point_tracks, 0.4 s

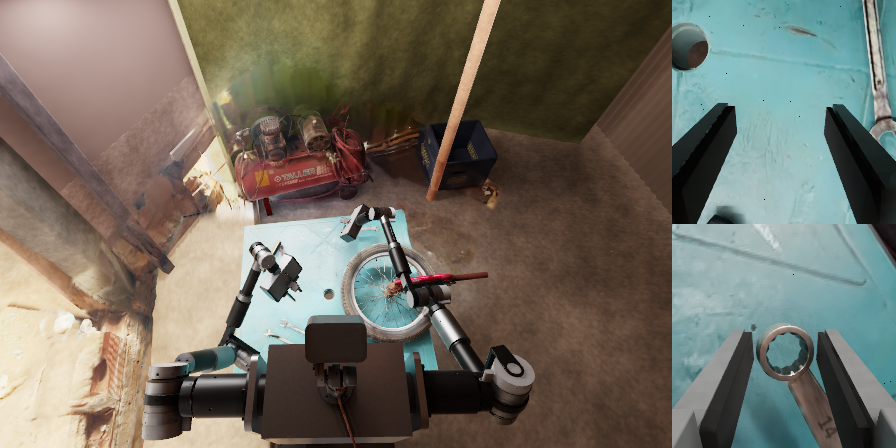R 38 22 1634, -35 21 91, 44 -82 36, 24. L -151 267 1385, 36 63 69, -54 74 -40, 36. Camera 1438, 0 -55 -84
0: (355.3, 223.3, 1.524)
1: (342.4, 233.1, 1.626)
2: (346.7, 224.9, 1.641)
10: (281.7, 277.6, 1.302)
11: (292.0, 300.3, 1.374)
12: (300.5, 288.4, 1.396)

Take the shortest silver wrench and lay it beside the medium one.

0: (355.3, 223.3, 1.524)
1: (343.6, 230.8, 1.630)
2: (345.5, 227.1, 1.637)
10: (276.3, 266.8, 1.288)
11: (290.2, 289.8, 1.357)
12: (298.8, 277.6, 1.375)
